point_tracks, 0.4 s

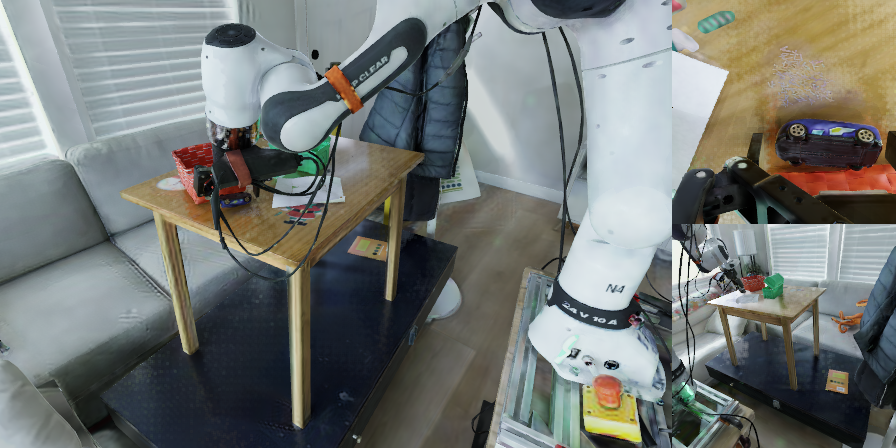R -212 -50 774, -19 63 76, -86 27 -44, 87. Camera 369, 0 -86 -52
0: (234.3, 156.4, 0.684)
1: (259.5, 194.2, 0.798)
2: (209.4, 206.4, 0.751)

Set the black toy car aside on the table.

0: (233.7, 156.4, 0.684)
1: (258.1, 194.4, 0.798)
2: (209.8, 206.1, 0.752)
